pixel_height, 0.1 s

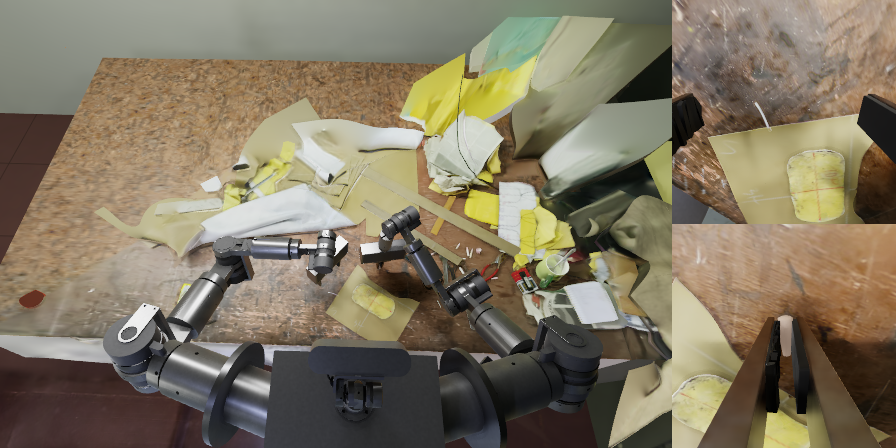R 174 1375 574, 0 100 0, 99 0 13, 7. L -25 1322 518, 0 100 0, 67 0 74, 96. Camera 1419, 0 88 48, 100 0 0

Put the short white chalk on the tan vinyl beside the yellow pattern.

R378271041500495500493 L328273097500500500501
